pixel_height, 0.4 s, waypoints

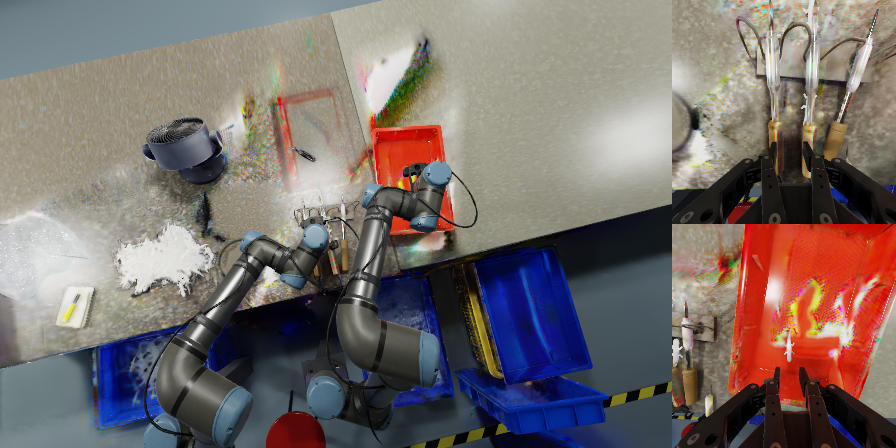R 282 1204 299, 0 100 -1, 97 1 25, 32. L -57 1261 135, 0 100 0, 98 0 21, 42. Camera 1340, 0 98 18, 100 0 0

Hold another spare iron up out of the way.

R408202228501505500501 L332251073500500500499
